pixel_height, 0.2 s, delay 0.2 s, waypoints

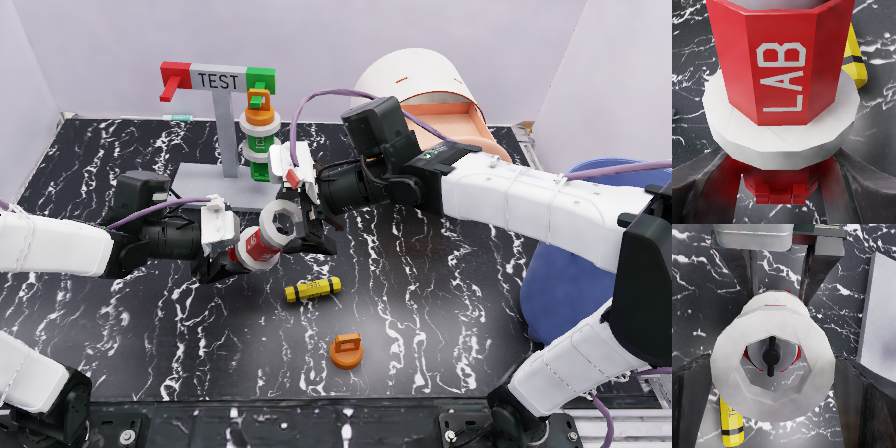R -43 507 485, -88 47 3, -18 -39 91, 72. L -113 622 517, 90 35 26, 13 35 -93, 46. Camera 708, 4 72 69, 100 -6 0

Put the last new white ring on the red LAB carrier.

R282227188500501497459 L245254086500501501454
